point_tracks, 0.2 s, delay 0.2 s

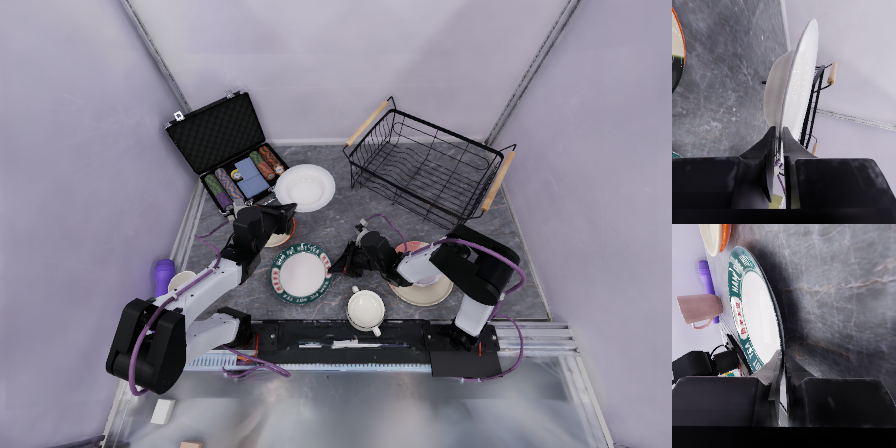R -11 139 872, -77 1 63, 59 38 71, 4. L -131 -51 826, 25 -61 75, 12 -75 -66, 6. Camera 851, -3 -49 -87
0: (364.7, 272.3, 0.796)
1: (330.0, 267.6, 0.863)
2: (334.7, 269.6, 0.880)
10: (274.9, 232.7, 0.736)
11: (291.9, 203.4, 0.818)
12: (291.7, 210.2, 0.834)

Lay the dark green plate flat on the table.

0: (365.4, 276.8, 0.801)
1: (331.2, 274.1, 0.871)
2: (339.6, 276.8, 0.897)
10: (274.9, 232.7, 0.736)
11: (291.9, 204.1, 0.819)
12: (291.7, 209.4, 0.833)
